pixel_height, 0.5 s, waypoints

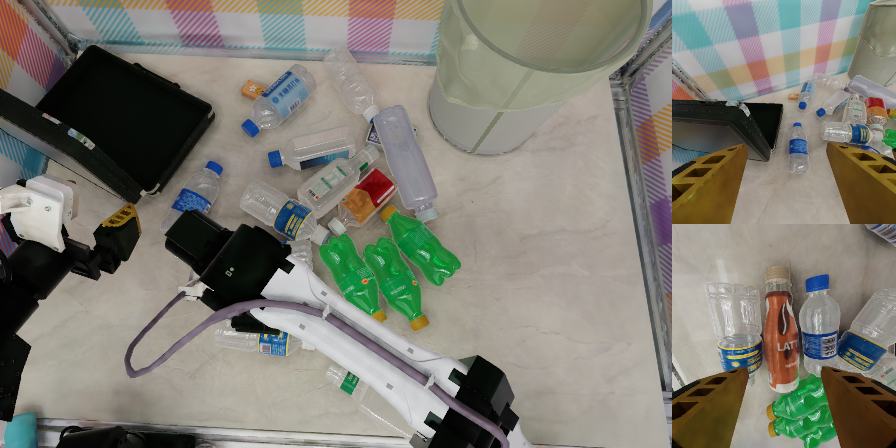R -103 646 100, -6 99 8, 8 -8 99, 72. L -302 515 193, 27 40 88, 94 9 -34, 76. Camera 753, 0 95 30, 100 0 0

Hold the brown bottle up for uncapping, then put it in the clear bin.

R276307015490499493499 L099201238500500500499
